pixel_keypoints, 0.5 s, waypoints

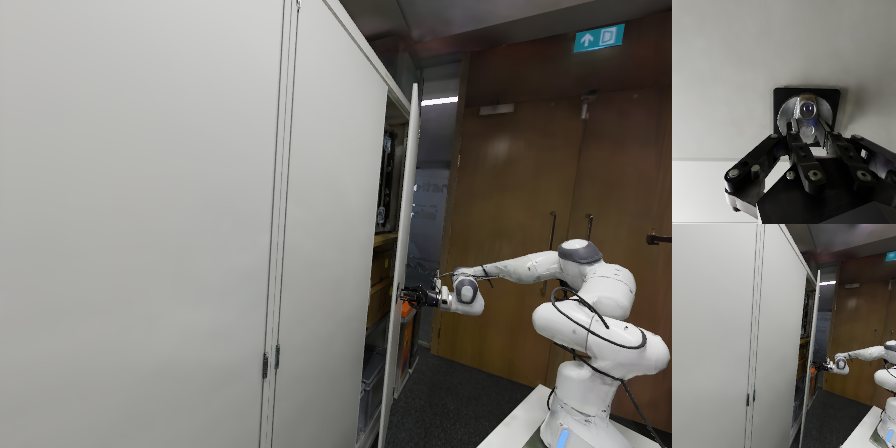R 318 338 1235, -95 -8 31, -6 99 10, 28. Camera 686, 7 -99 -8

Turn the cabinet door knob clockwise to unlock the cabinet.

R613613500586605485585612483
